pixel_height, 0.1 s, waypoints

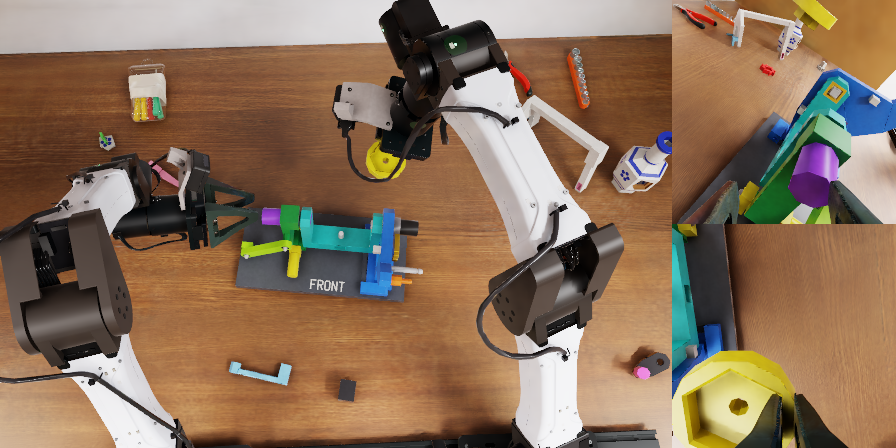R 81 704 402, -20 97 14, 14 -11 98, 7. L -126 779 331, 98 14 17, 21 -49 -84, 45. Camera 906, 1 93 36, 100 -1 0

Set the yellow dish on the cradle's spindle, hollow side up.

R364156204500502501493 L249208126499501500499
